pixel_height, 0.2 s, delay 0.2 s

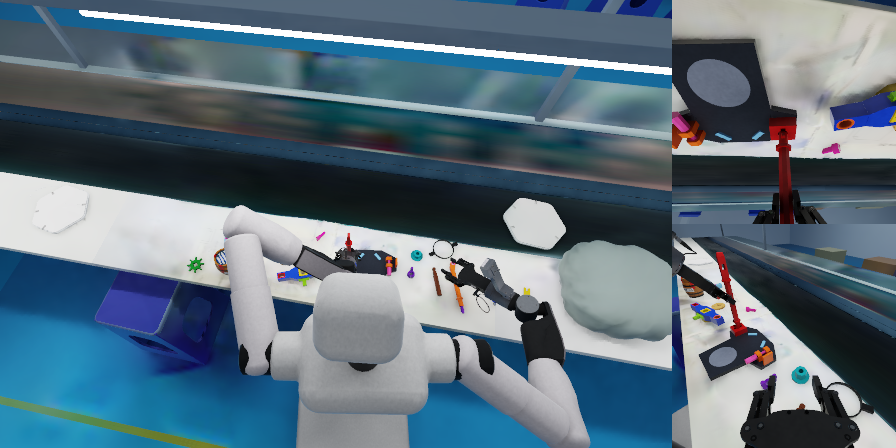R 357 1135 442, -69 33 64, 68 0 73, 45. L 18 1166 515, 4 75 66, -100 1 5, 16. Camera 1297, -2 88 47, 100 2 0

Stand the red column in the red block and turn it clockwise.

R450267162500500500501 L349252125500500500484
